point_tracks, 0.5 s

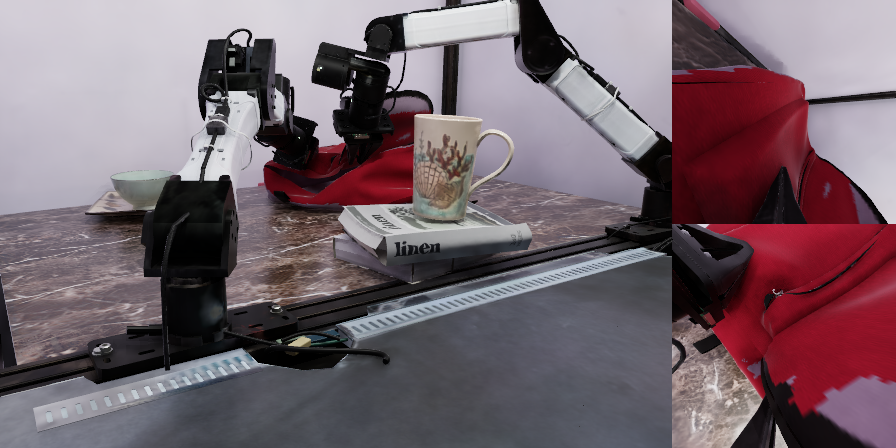R 38 -127 1137, -13 68 72, 97 -7 24, 19. L -49 -153 1276, 40 13 91, 35 -94 -1, 0. Camera 269, -1 -97 -25
0: (366.5, 105.2, 1.051)
1: (346.3, 157.7, 1.132)
2: (366.0, 156.8, 1.142)
10: (286.5, 137.5, 1.167)
11: (314.6, 148.0, 1.275)
12: (311.4, 156.8, 1.276)

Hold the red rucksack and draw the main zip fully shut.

0: (367.7, 103.6, 1.047)
1: (351.8, 156.1, 1.131)
2: (361.9, 155.7, 1.136)
10: (286.6, 139.5, 1.167)
11: (314.6, 151.2, 1.276)
12: (311.4, 160.0, 1.275)
